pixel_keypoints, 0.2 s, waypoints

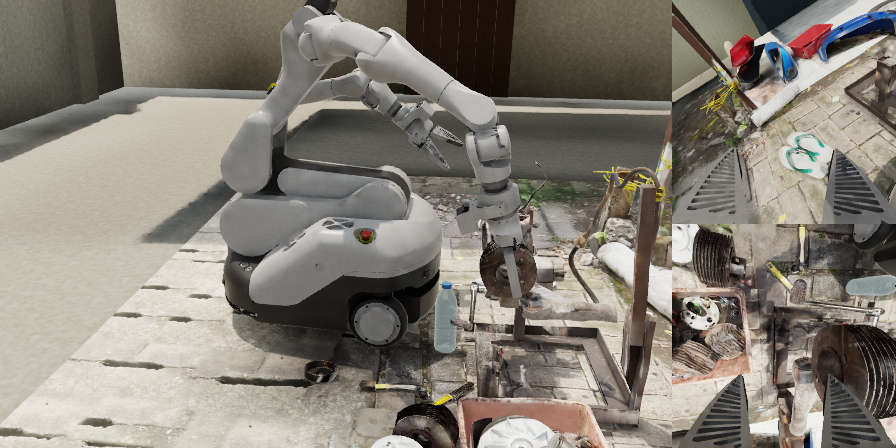R 402 122 1585, 28 84 46, 10 -50 86, 103. L 392 -228 2347, 79 61 9, -45 66 -60, 119. Base. Camera 1056, 0 -94 -34

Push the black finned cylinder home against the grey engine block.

R668521502680612500673562504 L589365500608420499623379501
